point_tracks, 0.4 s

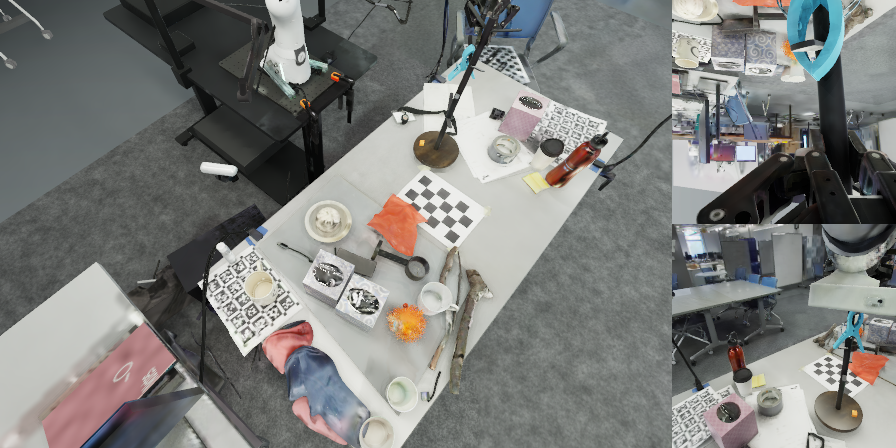R 382 -479 859, -22 97 9, 96 23 -14, 20. Camera 1028, 0 -45 -89
0: (495.3, -8.3, 0.848)
1: (475.4, 38.3, 0.861)
2: (491.3, 40.7, 0.856)

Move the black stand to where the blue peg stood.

0: (495.1, -7.4, 0.851)
1: (478.7, 39.2, 0.861)
2: (486.5, 40.5, 0.859)
